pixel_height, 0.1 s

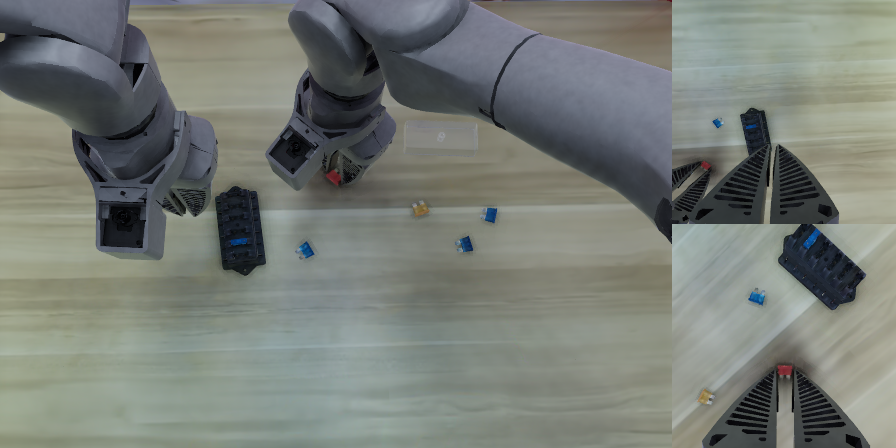R 18 771 281, 0 100 0, -75 0 66, 19. L -145 664 201, 0 100 1, -100 0 4, 6. Base. Camera 786, 2 96 26, 100 -2 0

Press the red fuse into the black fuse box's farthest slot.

R340168015500500500495 L187204122500500500499 B500500500
